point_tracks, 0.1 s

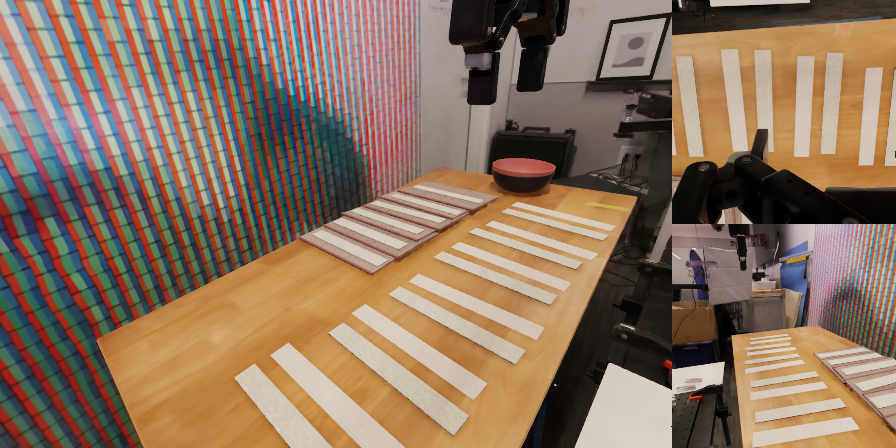R 153 -112 292, 10 90 43, -75 35 -56, 83. Camera 396, -9 -90 -43
0: (527.2, -73.8, 0.241)
1: (531.2, 91.9, 0.321)
2: (477.2, 107.4, 0.264)

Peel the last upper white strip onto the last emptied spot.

0: (523.7, -76.0, 0.241)
1: (528.1, 91.0, 0.320)
2: (473.3, 105.7, 0.263)
